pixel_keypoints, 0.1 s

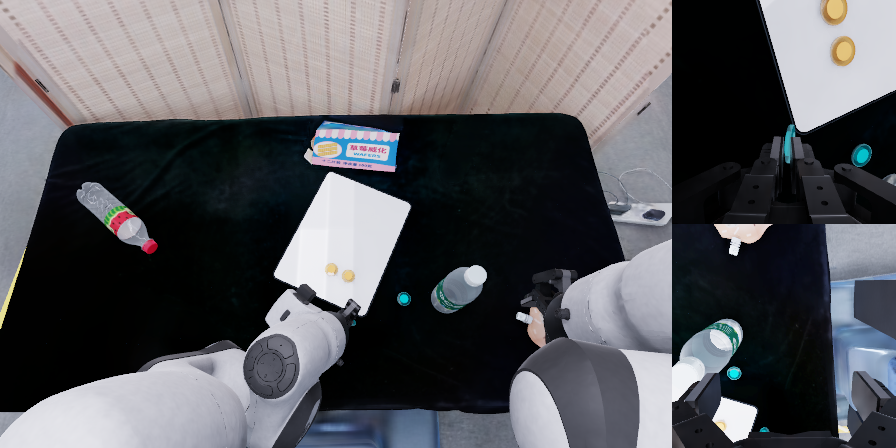R 260 151 519, 1 38 93, -10 92 -38, 85. L 17 194 767, 28 9 96, 61 -79 -11, 6. Camera 863, -1 -39 -92

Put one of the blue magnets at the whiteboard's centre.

L495647544520624534514635535
